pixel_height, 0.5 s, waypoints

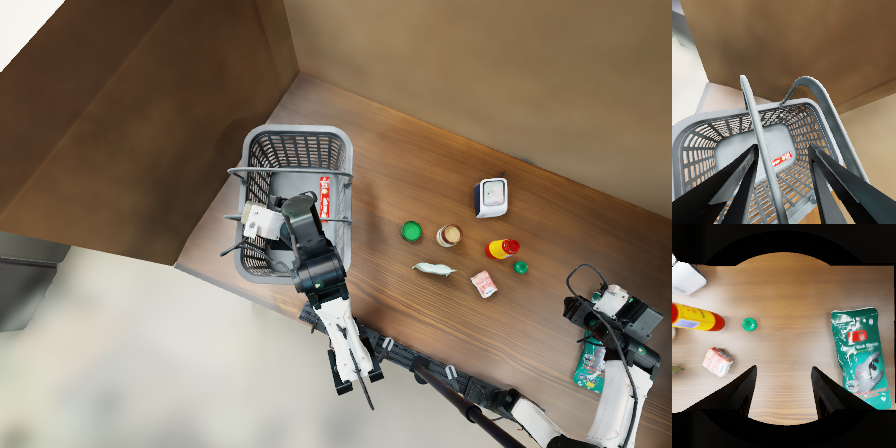R 667 1009 -38, 19 91 36, 89 0 -46, 62. L -136 763 174, -57 62 54, 35 -41 84, 51. Camera 1199, 0 98 19, 100 0 0

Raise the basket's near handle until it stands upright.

R580307190500500500501 L276191432500497499499
